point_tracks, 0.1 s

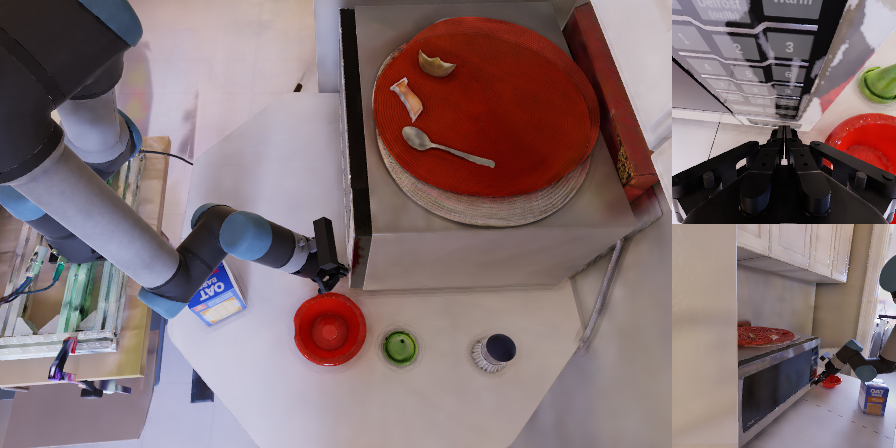R 8 99 915, 56 29 78, 14 89 -44, 1. Camera 925, 1 -44 -90
0: (305.1, 257.6, 0.822)
1: (339.2, 266.0, 0.919)
2: (340.7, 275.4, 0.910)

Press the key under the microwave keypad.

0: (306.6, 257.5, 0.823)
1: (340.6, 266.1, 0.920)
2: (342.0, 274.9, 0.911)
